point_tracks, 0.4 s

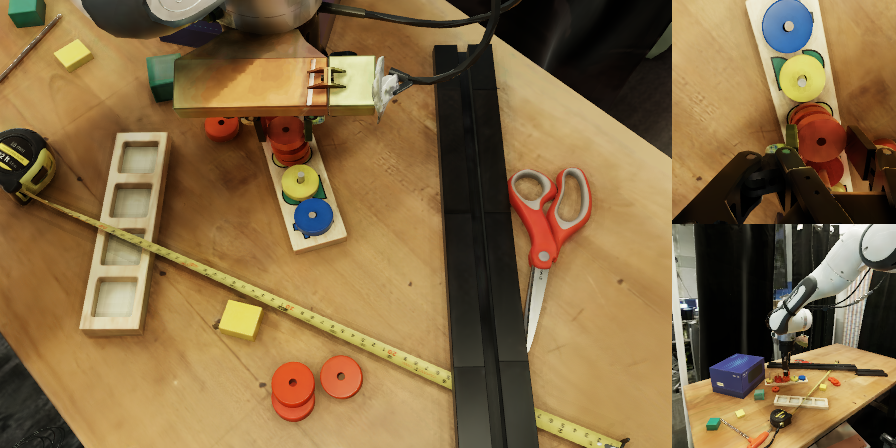R -48 -91 620, 2 46 89, -100 2 1, 35. Camera 568, -2 -46 -89
0: (271.9, 38.1, 0.514)
1: (314.3, 127.8, 0.620)
2: (256.1, 129.0, 0.621)

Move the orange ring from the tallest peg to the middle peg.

0: (274.2, 37.3, 0.516)
1: (298.1, 127.9, 0.622)
2: (277.1, 128.3, 0.622)
